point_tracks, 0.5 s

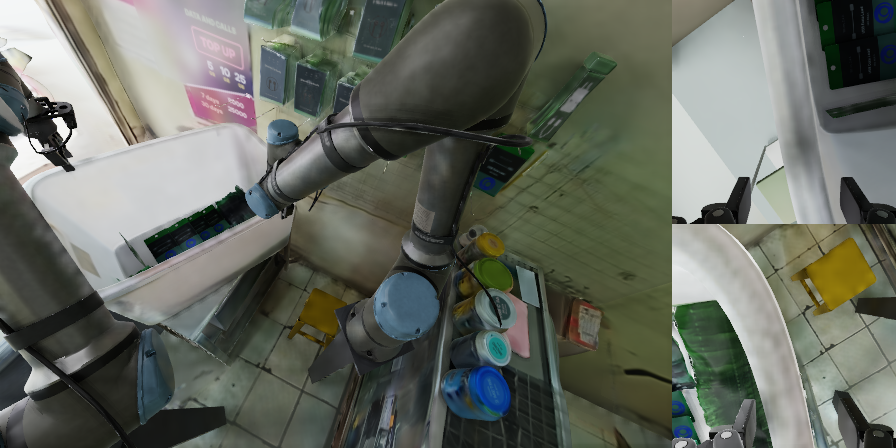R -191 -48 839, -18 57 80, 56 73 -39, 58. L -842 -195 775, -20 56 80, 54 74 -39, 62. Camera 663, 19 -58 -80
0: (279.9, 185.5, 0.743)
1: (274.6, 202.1, 0.854)
2: (285.3, 218.3, 0.824)
10: (39.1, 128.8, 0.679)
11: (70.0, 170.7, 0.759)
12: (67.1, 153.9, 0.791)

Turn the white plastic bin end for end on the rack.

0: (279.7, 185.9, 0.743)
1: (272.5, 199.4, 0.861)
2: (287.1, 221.9, 0.818)
10: (41.1, 130.3, 0.683)
11: (71.7, 174.8, 0.756)
12: (68.6, 153.2, 0.800)
